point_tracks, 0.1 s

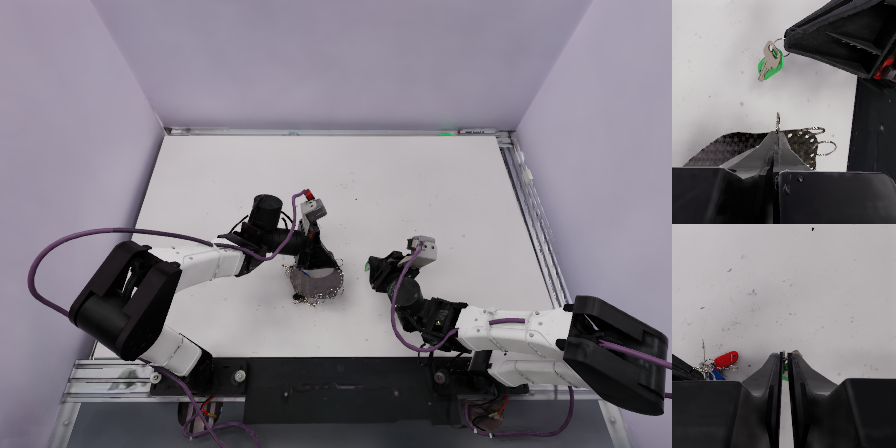R 92 83 812, -23 -67 71, 87 18 45, 3. L -8 86 808, 94 13 31, 23 44 -87, 1. Camera 854, 0 -52 -86
0: (393.7, 302.8, 0.727)
1: (371.8, 259.1, 0.807)
2: (380.0, 260.5, 0.817)
10: (280.9, 255.6, 0.771)
11: (333.4, 263.6, 0.799)
12: (331.4, 258.7, 0.818)

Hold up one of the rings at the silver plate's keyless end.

0: (387.2, 303.6, 0.728)
1: (368.9, 257.5, 0.804)
2: (376.0, 258.9, 0.813)
10: (283.1, 252.7, 0.779)
11: (335.8, 260.9, 0.799)
12: (334.0, 258.0, 0.818)
